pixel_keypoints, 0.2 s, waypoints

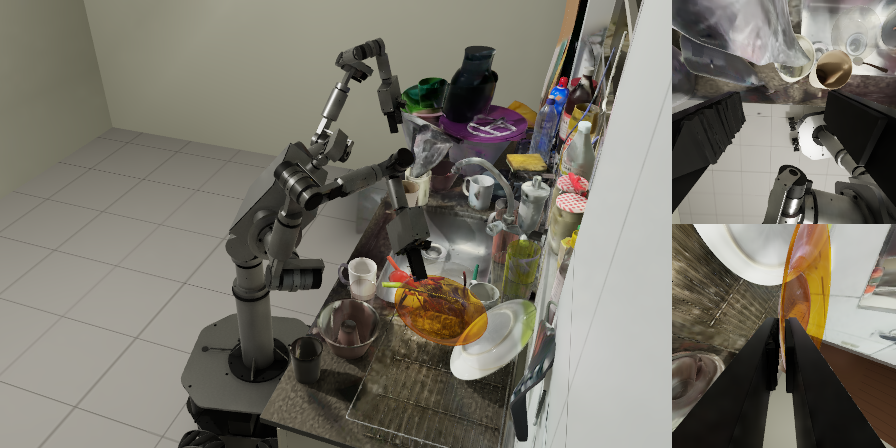R 213 131 1532, 23 94 -26, 29 -33 -90, 5. L 221 -364 2203, 24 84 48, -28 53 -80, 72. Base. Head -2 42. Camera 1236, 0 -83 -56

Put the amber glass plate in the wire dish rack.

R564526458565597446566594450 L553306500557360500562345500 E500500
